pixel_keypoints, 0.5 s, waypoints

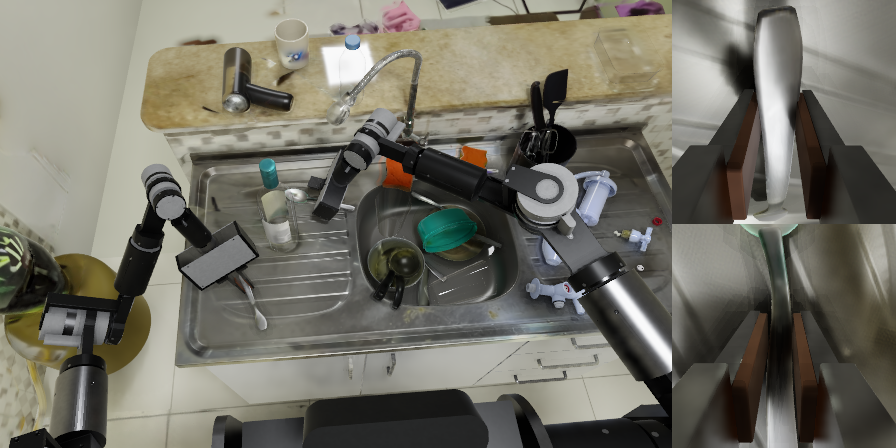R -31 -59 1155, -25 23 94, 33 -89 31, 10. L -203 139 1050, 33 59 74, 86 -51 3, 13. Camera 1108, -2 -49 -87

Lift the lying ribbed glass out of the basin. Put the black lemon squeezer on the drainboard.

R506437466490474467498451472 L377546472418579470401595475
